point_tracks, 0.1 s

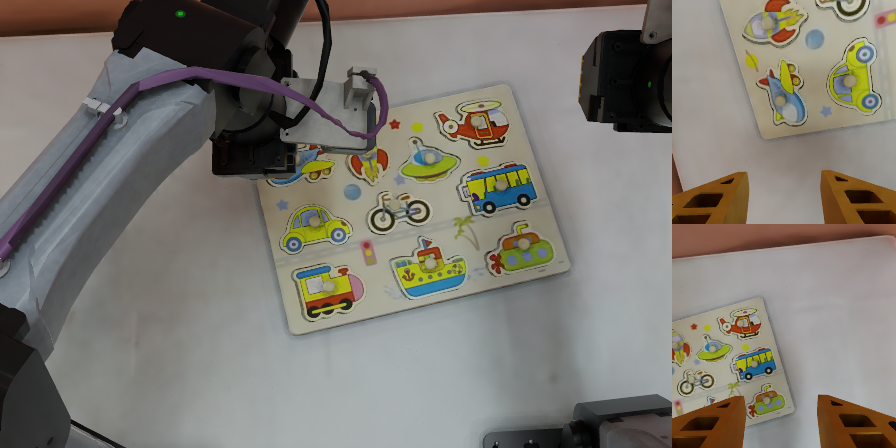R 227 -111 613, 3 -21 98, 100 4 -2, 33. L -55 -81 731, 15 12 98, 0 99 -12, 32. Camera 810, 0 -31 -95
0: (696.9, 84.6, 0.495)
1: (597.7, 77.9, 0.613)
2: (667.2, 80.0, 0.612)
10: (240.8, 100.5, 0.613)
11: (274.9, 163.8, 0.728)
12: (275.6, 107.7, 0.734)

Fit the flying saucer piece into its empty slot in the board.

0: (697.0, 84.8, 0.495)
1: (597.3, 77.8, 0.613)
2: (667.7, 80.0, 0.612)
10: (232.0, 97.9, 0.606)
11: (276.7, 157.7, 0.721)
12: (271.6, 99.9, 0.726)
